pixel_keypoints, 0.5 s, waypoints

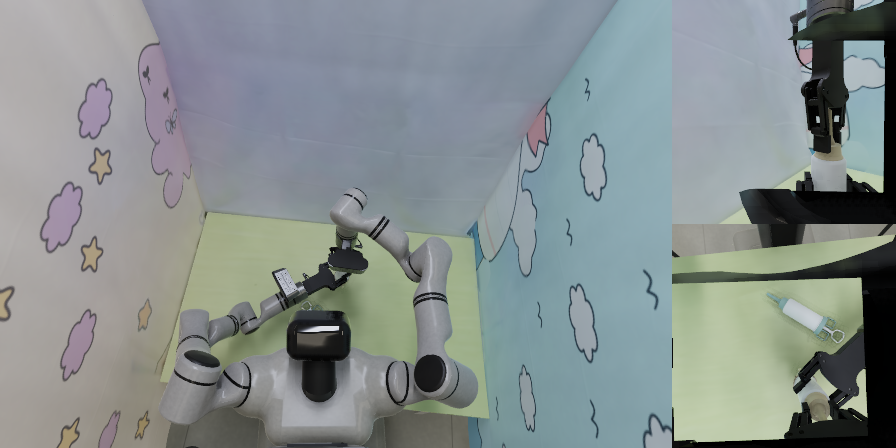R 23 112 1194, -3 47 88, -99 -14 4, 29. L 22 139 1245, 87 -43 26, 50 77 -40, 42. Camera 1316, 2 -47 -88

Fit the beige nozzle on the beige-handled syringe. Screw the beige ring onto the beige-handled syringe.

R510530500511558500505555500 L473593499509571506505563493
